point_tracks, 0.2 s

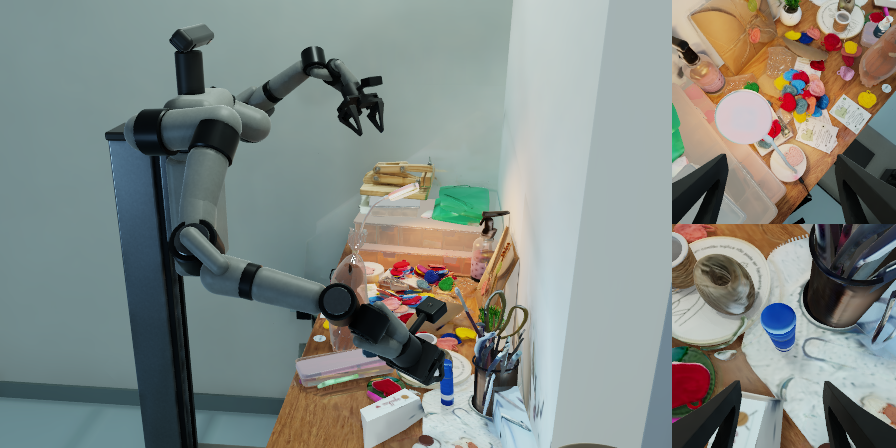R 171 271 1260, 51 50 70, 69 25 -68, 51. L 90 -248 1786, 39 88 -27, -82 20 -53, 67. Camera 794, 0 -94 -34
0: (399.8, 345.5, 1.176)
1: (413.6, 362.4, 1.285)
2: (443.7, 377.7, 1.236)
10: (352.3, 92.0, 1.819)
11: (356.9, 131.9, 1.763)
12: (383.2, 127.8, 1.809)

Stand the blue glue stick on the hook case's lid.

0: (406.0, 351.0, 1.196)
1: (419.8, 367.0, 1.303)
2: (448.0, 381.5, 1.258)
10: (352.2, 92.1, 1.819)
11: (356.8, 132.0, 1.763)
12: (383.2, 127.9, 1.809)
